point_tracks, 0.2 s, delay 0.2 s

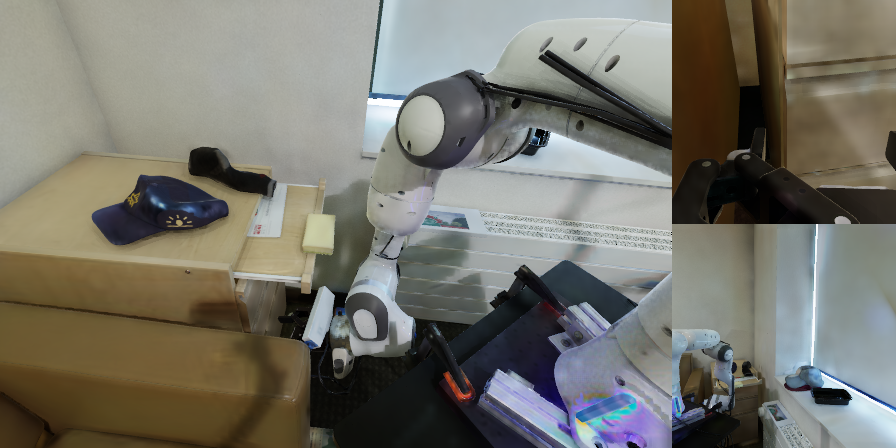R -158 274 806, -93 11 36, 23 -59 78, 88. Camera 477, 7 -76 -64
0: (315.9, 335.2, 0.763)
1: (263.4, 354.4, 0.764)
2: (280.0, 317.1, 0.848)

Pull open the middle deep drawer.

0: (314.5, 335.6, 0.774)
1: (262.9, 353.5, 0.778)
2: (279.9, 316.3, 0.860)
